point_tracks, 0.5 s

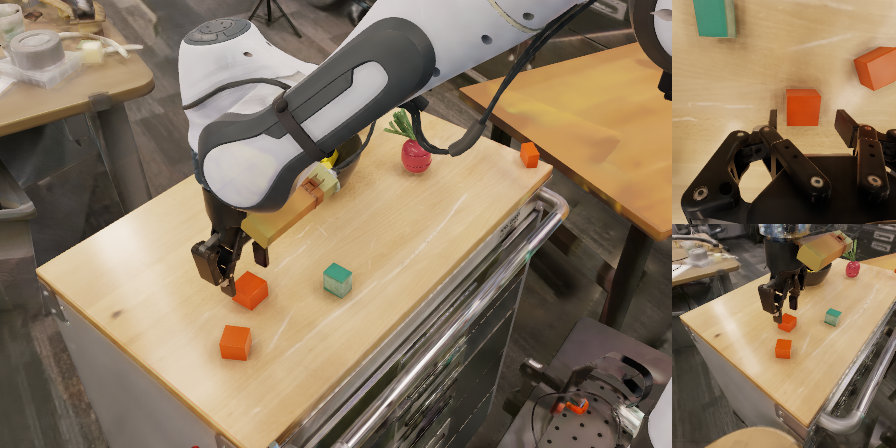R -120 67 895, 0 75 66, -57 54 -62, 64. Camera 686, 0 -75 -66
0: (236.1, 205.2, 0.816)
1: (265.4, 256.8, 0.920)
2: (224.0, 294.0, 0.869)

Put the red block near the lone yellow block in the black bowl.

0: (240.3, 221.4, 0.832)
1: (259.0, 278.9, 0.925)
2: (237.7, 298.3, 0.898)
